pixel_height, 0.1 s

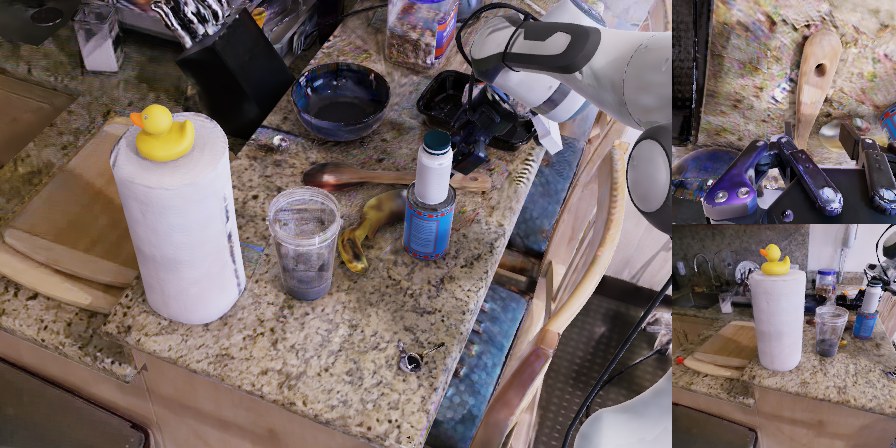R 182 932 1017, -50 87 3, -6 0 -100, 54. Camera 983, 0 73 69, 100 0 0

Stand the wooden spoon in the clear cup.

R431174021500499501500
